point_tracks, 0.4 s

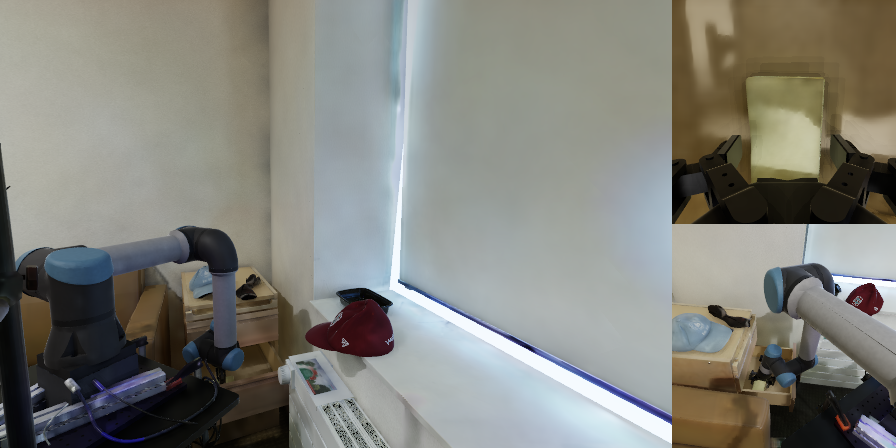R -487 659 1404, -13 93 35, 42 37 -83, 78. Camera 530, 2 -99 -13
0: (220.3, 358.7, 1.362)
1: (218.4, 372.5, 1.444)
2: (221.6, 390.3, 1.363)

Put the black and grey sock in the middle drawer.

0: (223.6, 339.4, 1.336)
1: (221.7, 356.7, 1.412)
2: (225.3, 372.4, 1.329)
